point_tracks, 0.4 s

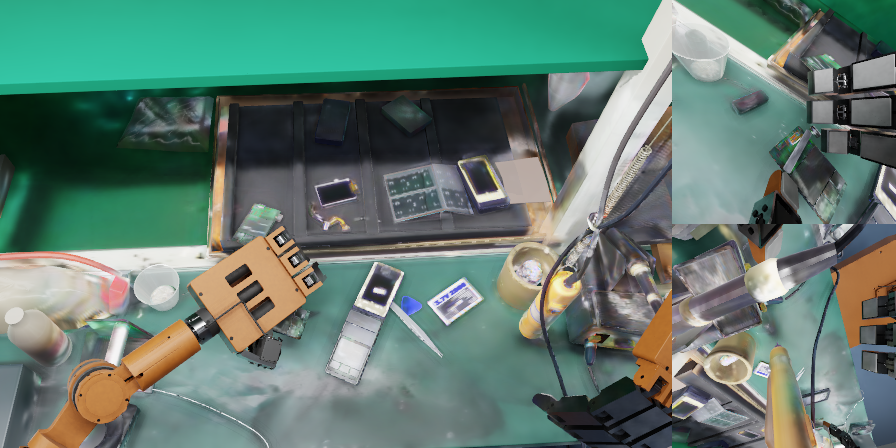R 429 201 836, -5 -2 100, 100 -5 5, 114, tips -129 -30 147, -227 -163 111, -204 -195 108, -175 -220 96. L -113 149 948, -36 41 84, 3 -89 45, 43, tips -132 58 130, -149 119 120, -112 135 125, -86 158 115. Camera 938, 0 -54 -84
0: (686.7, 388.1, 0.716)
1: (587.0, 365.7, 0.832)
2: (676.7, 359.9, 0.839)
3: (-0.129, -0.030, 0.147)
4: (-0.227, -0.163, 0.111)
5: (-0.204, -0.195, 0.108)
6: (-0.175, -0.220, 0.096)
10: (288.7, 291.3, 0.848)
11: (268.9, 296.3, 0.962)
12: (265.5, 332.9, 0.934)
13: (-0.132, 0.058, 0.130)
14: (-0.149, 0.119, 0.120)
15: (-0.112, 0.135, 0.125)
16: (-0.086, 0.158, 0.115)

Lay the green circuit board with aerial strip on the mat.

0: (686.7, 388.2, 0.716)
1: (587.0, 365.8, 0.832)
2: (676.7, 359.9, 0.839)
4: (-0.227, -0.162, 0.111)
5: (-0.203, -0.194, 0.109)
10: (281.1, 308.4, 0.869)
11: (263.4, 311.7, 0.984)
12: (260.0, 347.5, 0.956)
13: (-0.133, 0.058, 0.130)
16: (-0.087, 0.159, 0.115)
